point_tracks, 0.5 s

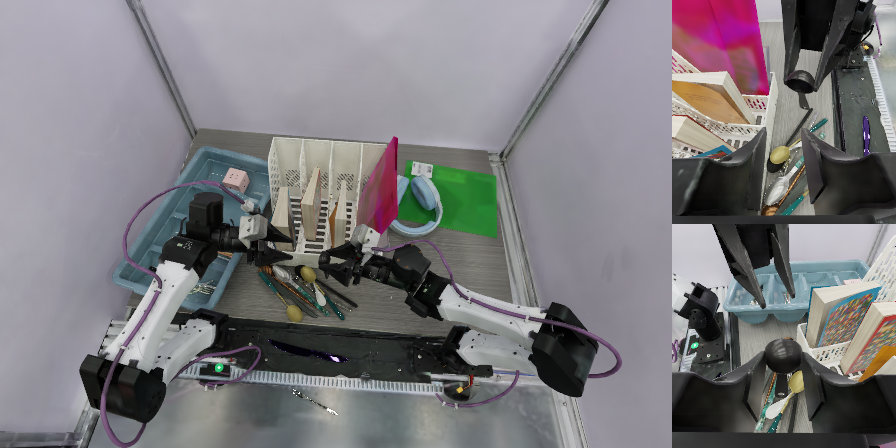R -21 82 812, -94 -28 17, 33 -79 51, 37. L -110 56 806, 98 7 20, 3 90 -44, 35. Camera 978, 2 -51 -86
0: (376.8, 275.2, 0.792)
1: (322.7, 270.0, 0.798)
2: (331.1, 249.1, 0.827)
10: (234.2, 245.5, 0.782)
11: (287.8, 259.4, 0.794)
12: (288.4, 237.3, 0.818)

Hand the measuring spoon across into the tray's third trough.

0: (377.8, 271.8, 0.754)
1: (323.0, 264.5, 0.724)
2: (328.4, 244.3, 0.746)
10: (240.2, 252.9, 0.764)
11: (292.4, 273.2, 0.753)
12: (296.9, 247.7, 0.780)
